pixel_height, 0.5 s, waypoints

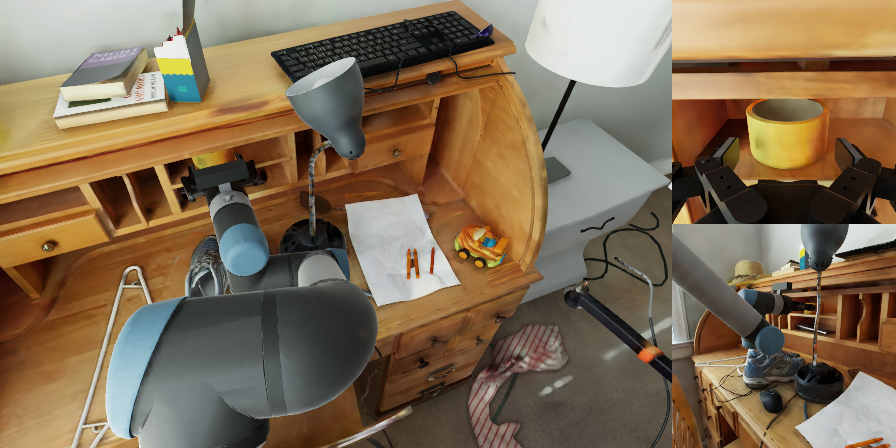R -249 606 678, -37 14 92, 93 1 37, 85. Camera 876, 0 76 65, 100 -1 0

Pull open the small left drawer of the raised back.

R202193276485511517491
